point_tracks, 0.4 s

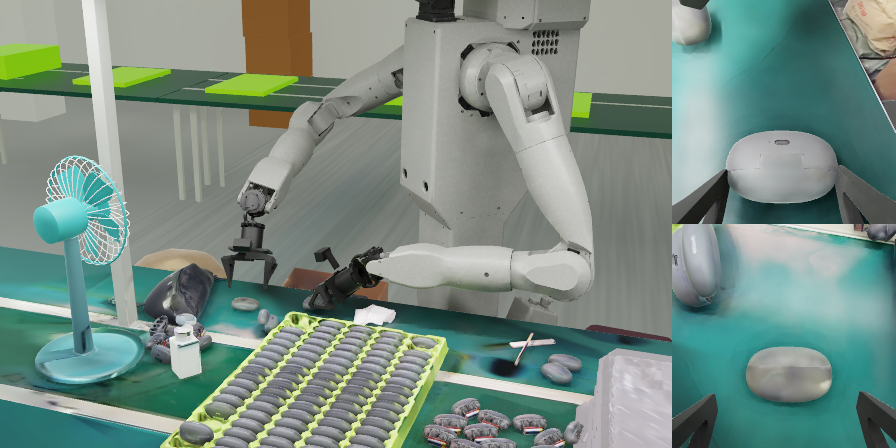R -225 153 1993, -7 98 -17, -99 -5 13, 87. L -42 190 1990, -67 46 59, 51 -30 81, 65. Camera 890, 0 -94 -34
0: (251.8, 237.7, 2.014)
1: (268.2, 285.5, 1.986)
2: (226.9, 282.9, 2.000)
10: (351.6, 279.3, 1.920)
11: (328.0, 292.8, 2.025)
12: (310.5, 305.3, 1.956)

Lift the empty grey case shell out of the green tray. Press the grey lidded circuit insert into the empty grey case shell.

0: (250.9, 243.8, 2.019)
1: (267.3, 291.7, 1.992)
2: (225.9, 289.0, 2.007)
10: (351.5, 279.1, 1.920)
11: (327.6, 293.0, 2.023)
12: (310.9, 304.9, 1.958)
